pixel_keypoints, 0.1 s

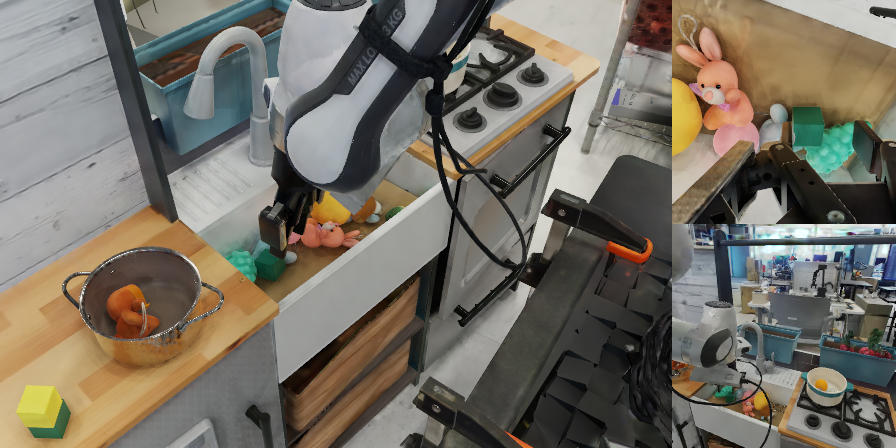R -61 19 924, -16 68 71, -44 59 -67, 48. Camera 823, 0 -69 -72

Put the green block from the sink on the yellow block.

R461444531457518526433560530
